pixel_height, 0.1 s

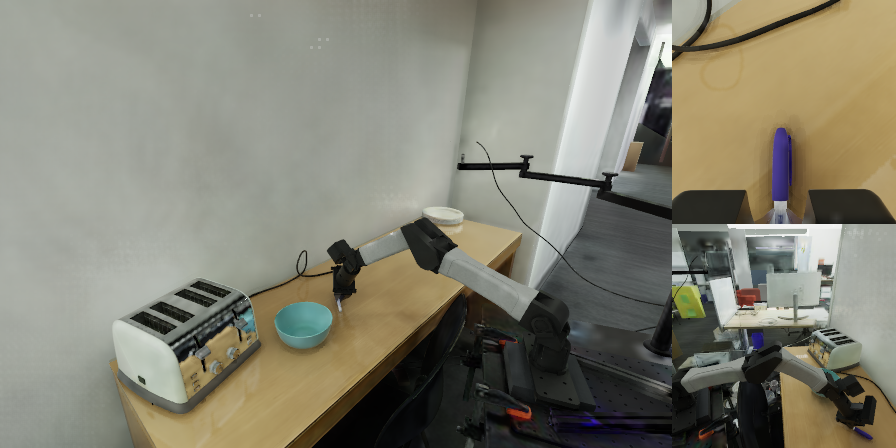R 10 657 1018, -22 76 61, 98 16 14, 8. Camera 673, 0 34 94, 100 0 0

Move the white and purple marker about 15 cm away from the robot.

R336300018499497501492
